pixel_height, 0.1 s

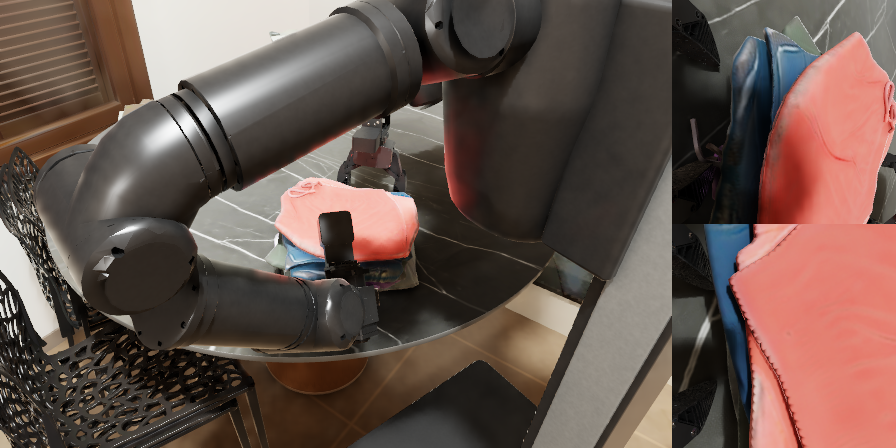R 75 651 908, -5 98 -17, -96 -1 27, 92. L -15 634 614, -14 69 71, 98 1 18, 92. Camera 655, 0 60 80, 100 0 0

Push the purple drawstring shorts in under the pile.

R369211004498501500500 L331292026503500499500
